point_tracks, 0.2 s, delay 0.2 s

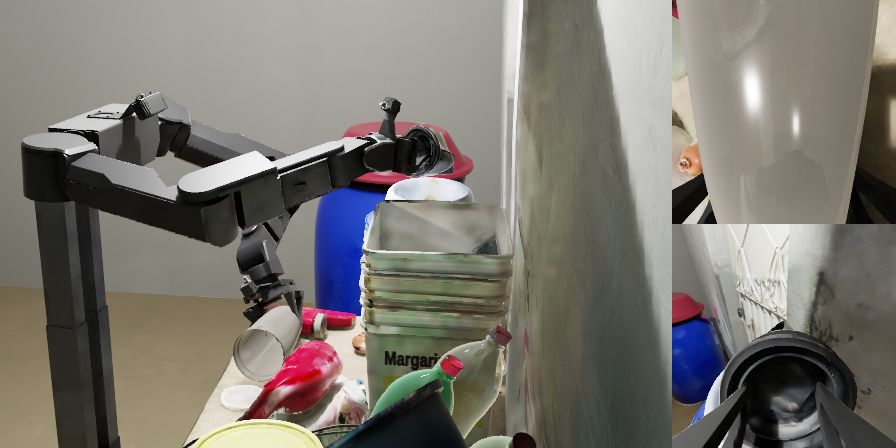R 160 -144 1817, 71 -10 70, 70 21 -68, 51. L -113 221 1964, 37 90 -22, -85 42 32, 79. Camera 882, 0 -95 -31
0: (375.3, 153.6, 1.733)
1: (403.3, 148.2, 1.841)
2: (430.4, 153.9, 1.793)
10: (263.3, 275.7, 1.990)
11: (264.1, 336.0, 1.980)
12: (302.3, 318.1, 1.948)

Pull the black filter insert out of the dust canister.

0: (385.8, 163.3, 1.757)
1: (405.2, 162.8, 1.880)
2: (448.0, 159.5, 1.800)
10: (261.8, 277.1, 1.987)
11: (269.8, 333.8, 1.969)
12: (292.2, 323.6, 1.951)
